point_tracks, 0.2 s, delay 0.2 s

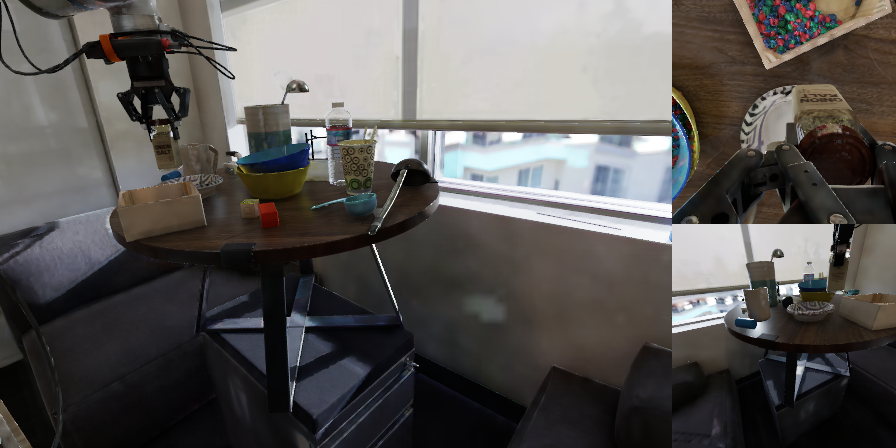R -362 -185 757, 8 93 35, -100 9 -3, 44. Camera 228, -6 -93 -35
0: (149.7, 74.6, 0.716)
1: (179.6, 134.7, 0.758)
2: (149.0, 137.3, 0.756)

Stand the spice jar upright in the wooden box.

0: (115.4, 70.3, 0.588)
1: (141.9, 143.8, 0.633)
2: (126.9, 145.2, 0.628)
